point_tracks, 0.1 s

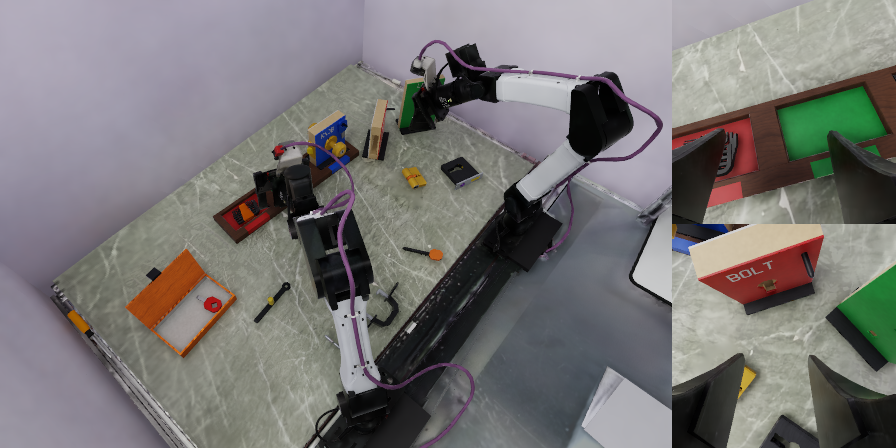R 213 -280 1135, -70 7 71, 48 -69 54, 57. L -157 -103 1089, -50 -53 68, 87 -33 37, 90. Camera 939, 0 -54 -84
0: (456.3, 107.3, 1.050)
1: (410.4, 127.4, 1.115)
2: (421.2, 111.3, 1.156)
10: (295.1, 207.5, 1.007)
11: (294.2, 177.6, 1.109)
12: (254.7, 190.2, 1.068)

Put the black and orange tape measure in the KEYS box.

0: (456.3, 107.4, 1.050)
1: (410.4, 127.5, 1.115)
2: (421.2, 111.4, 1.156)
10: (283.9, 213.2, 0.989)
11: (283.8, 184.8, 1.096)
12: (244.2, 200.8, 1.059)
